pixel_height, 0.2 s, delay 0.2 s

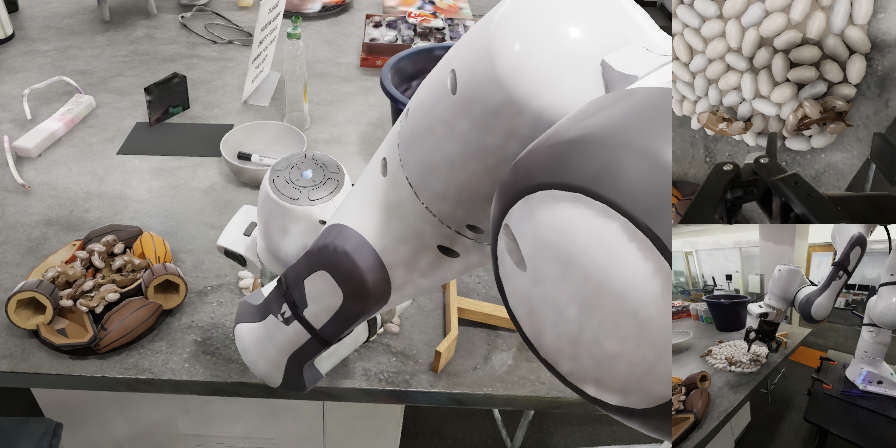R -60 643 544, -10 95 31, 31 33 -89, 73. Camera 717, 1 65 76, 100 -1 0

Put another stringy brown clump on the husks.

R286334034500502501501
